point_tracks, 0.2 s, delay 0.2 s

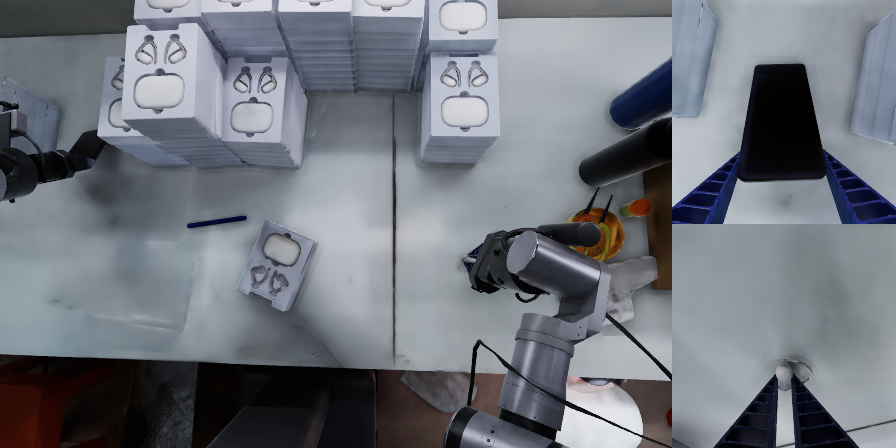R 284 77 828, -4 7 100, -43 90 -8, 15. L -561 -126 836, 1 -28 96, 98 -18 -7, 78. Camera 868, -9 -12 -99
0: (494.8, 261.9, 0.708)
1: (472.9, 252.8, 0.829)
2: (466.4, 267.6, 0.826)
10: (32.1, 173.8, 0.721)
11: (96.2, 160.7, 0.833)
12: (53.4, 169.4, 0.839)

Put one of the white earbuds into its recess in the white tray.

0: (494.8, 261.9, 0.708)
1: (472.4, 254.1, 0.829)
2: (466.9, 266.3, 0.827)
10: (27.0, 206.0, 0.696)
11: (87.4, 196.3, 0.812)
12: (61.6, 201.3, 0.816)
